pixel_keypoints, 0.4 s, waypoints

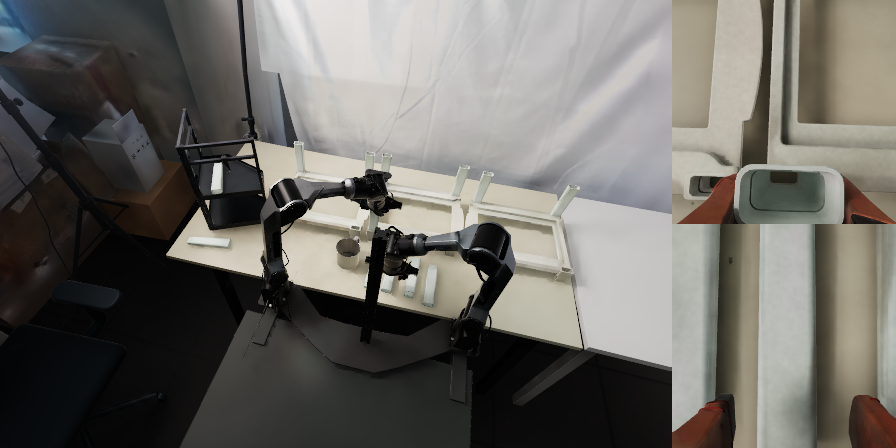R 179 162 1163, 10 44 89, 95 22 -22, 53. L 133 -57 1202, 11 21 97, 97 18 -15, 36. Camera 1048, 0 -66 -75

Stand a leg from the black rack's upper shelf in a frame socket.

R555565540545575537562583540 L539460500551478498528472501
